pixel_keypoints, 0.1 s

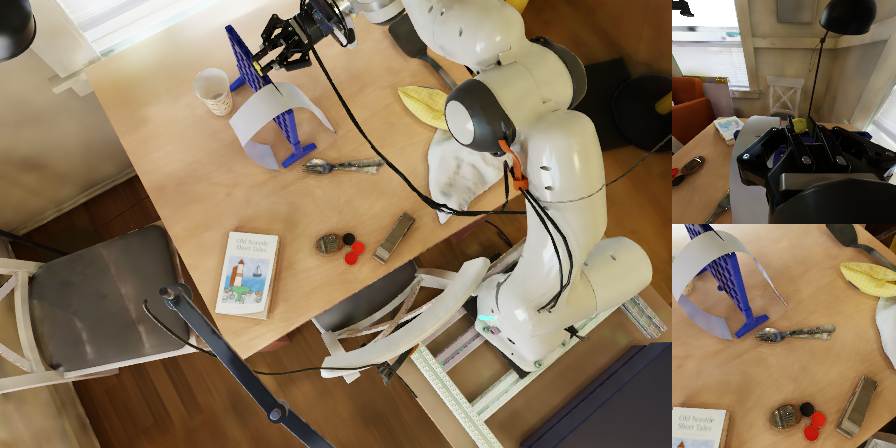R -158 -342 1072, -80 59 6, -58 -80 17, 30. Camera 1236, -1 -23 -97

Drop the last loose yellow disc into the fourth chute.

R469202501426256498421246494
